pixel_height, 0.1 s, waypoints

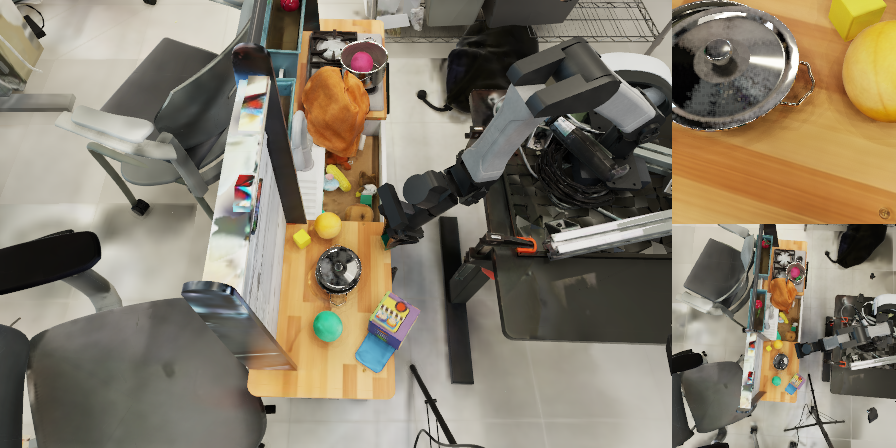R 122 899 413, -69 70 -19, -27 -1 96, 25. Camera 1033, 0 89 45, 100 0 0

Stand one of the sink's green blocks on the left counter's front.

R377245137496497515489
